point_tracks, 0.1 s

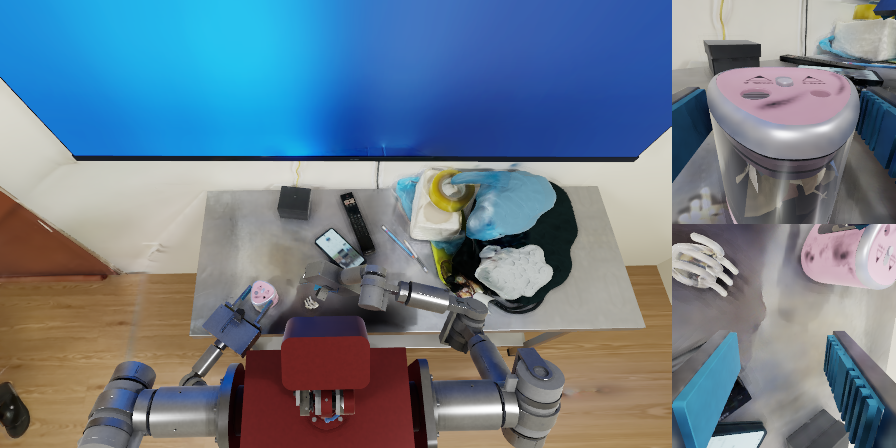R -75 176 1253, -57 21 80, -78 -43 -45, 44. L -232 220 1275, 56 -71 42, 83 49 -27, 72. Camera 1311, 1 -44 -90
0: (333.6, 279.3, 1.158)
1: (319.4, 287.5, 1.267)
2: (301.8, 279.4, 1.239)
10: (232.5, 329.9, 1.225)
11: (271.0, 305.6, 1.263)
12: (247.2, 289.2, 1.287)

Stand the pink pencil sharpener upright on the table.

0: (333.5, 279.2, 1.158)
1: (319.4, 287.5, 1.268)
2: (301.6, 279.4, 1.239)
10: (232.9, 330.1, 1.226)
11: (266.0, 302.3, 1.271)
12: (252.8, 293.1, 1.284)
